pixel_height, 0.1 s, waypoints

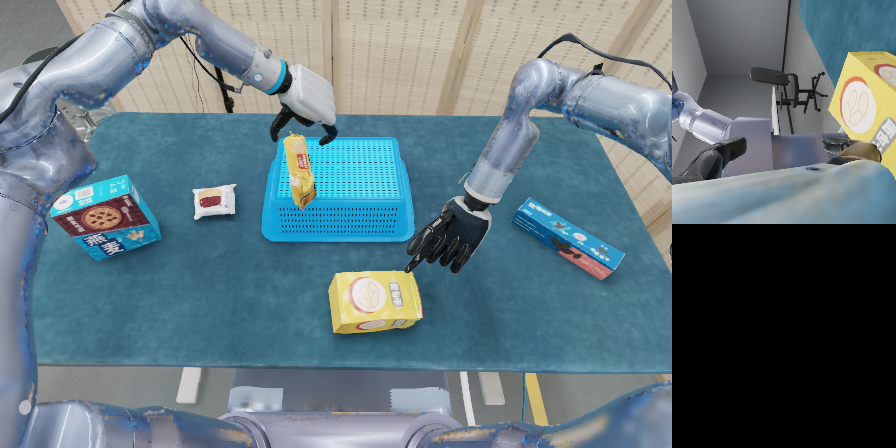R 125 538 308, -88 14 -45, 11 99 9, 68, tips -7 87 128, -16 142 142, -21 81 86, -34 82 69, -52 82 66. L -70 480 538, -32 95 3, 93 31 22, 81, tips -5 77 134, 7 146 145, 16 75 90, 28 82 72, 46 81 66. Camera 704, 0 82 58, 100 0 0

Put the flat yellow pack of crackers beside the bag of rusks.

R412260166500499500508t500501499i500499500 L299146205500499500499t500500500i500500500
